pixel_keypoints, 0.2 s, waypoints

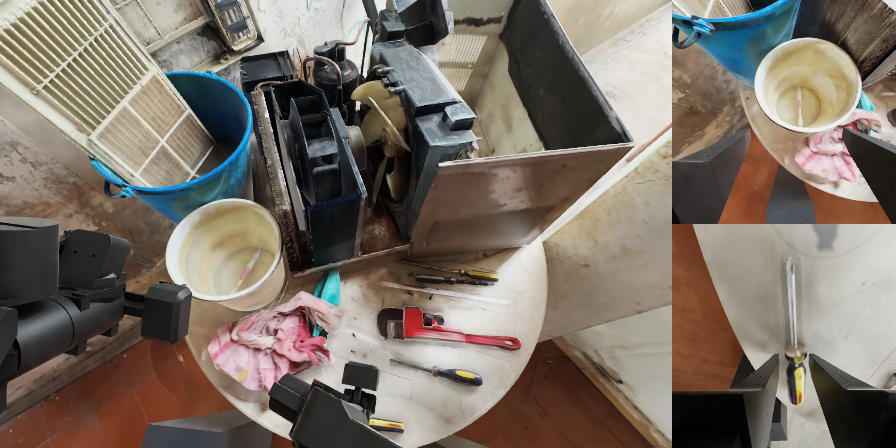R 50 368 606, 28 49 82, 21 -87 45, 27. L -253 83 446, 10 -10 99, 98 17 -9, 85. Camera 728, 0 -46 -89

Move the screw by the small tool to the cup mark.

R511797500525821498529773502 L236641499352602499278580500
